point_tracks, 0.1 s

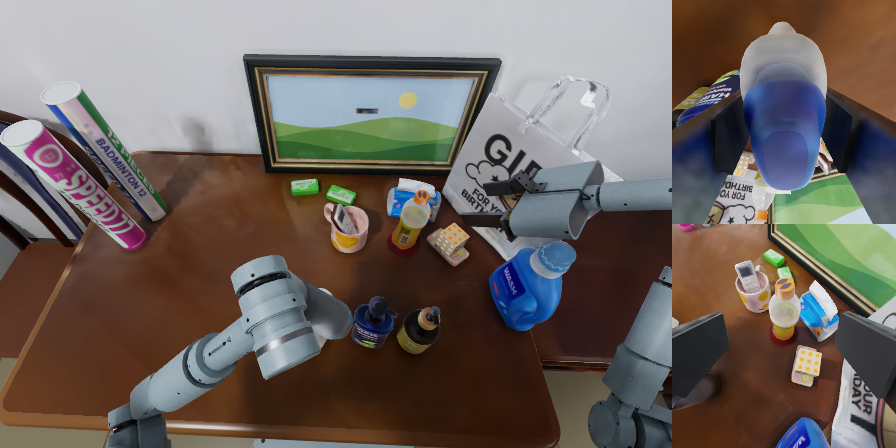R 283 -39 626, -55 0 83, 64 -64 42, 88. L -35 155 580, 11 35 93, -86 -43 26, 47. Base. Head 0 57. Camera 784, 1 -54 -84
0: (548.4, 200.1, 0.526)
1: (467.8, 221.5, 0.603)
2: (492.6, 187.7, 0.649)
10: (302.7, 301.4, 0.468)
11: (301.1, 300.7, 0.588)
12: (332.4, 319.1, 0.571)
base: (0.000, 0.000, 0.000)
head: (0.001, 1.002)

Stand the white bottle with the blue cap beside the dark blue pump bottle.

0: (548.4, 200.1, 0.526)
1: (467.7, 221.5, 0.603)
2: (492.6, 187.6, 0.649)
10: (303.6, 301.5, 0.469)
11: (303.6, 301.3, 0.589)
12: (332.0, 317.9, 0.573)
head: (0.000, 1.000)
